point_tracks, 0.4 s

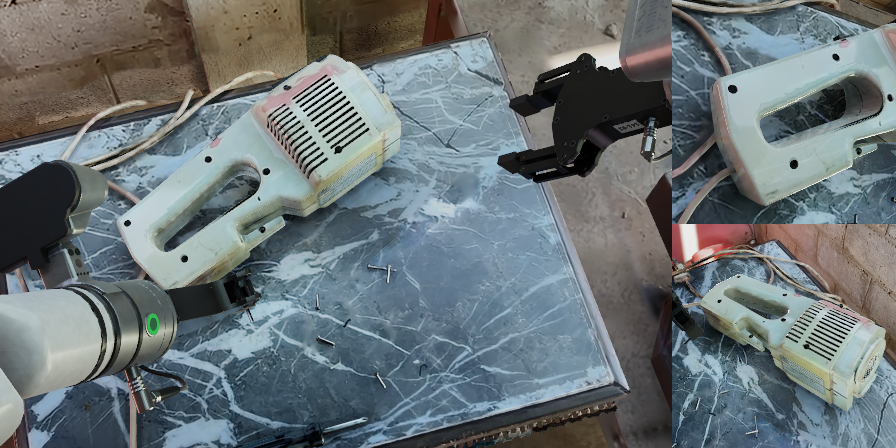R 143 -70 716, -59 15 79, 24 -90 36, 45. L -77 61 758, 36 -1 93, 85 -41 -34, 3. Camera 790, 0 -38 -93
0: (661.2, 90.4, 0.621)
1: (516.7, 170.2, 0.704)
2: (531.6, 95.6, 0.728)
10: (160.0, 315.3, 0.646)
11: (251.8, 294.2, 0.754)
12: (228.4, 305.1, 0.762)

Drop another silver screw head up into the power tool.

0: (661.1, 90.9, 0.621)
1: (516.5, 171.0, 0.704)
2: (531.6, 95.6, 0.728)
10: (105.8, 320.0, 0.651)
11: (219.2, 278.5, 0.749)
12: (199.9, 282.5, 0.759)
